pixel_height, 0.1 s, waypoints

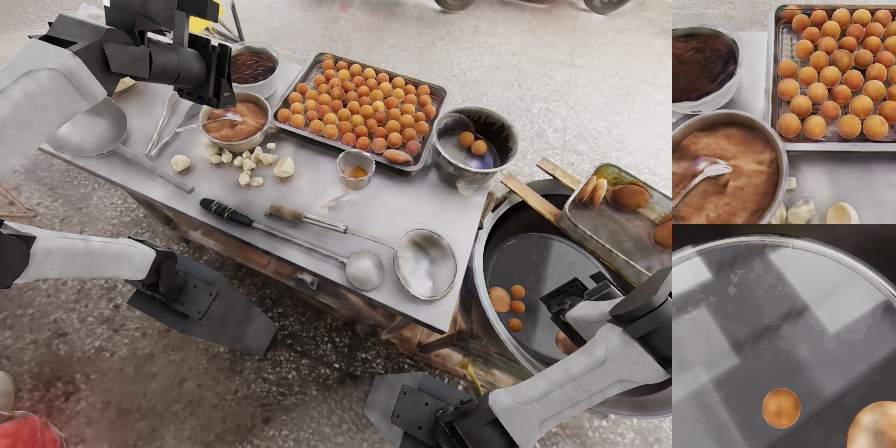R 597 841 167, 61 72 35, 51 -1 -86, 54. L -219 422 481, 29 67 68, 92 1 -40, 42. Camera 946, 0 89 45, 100 0 0

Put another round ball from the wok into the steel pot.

R552312080501497499499 L223100525500500500499
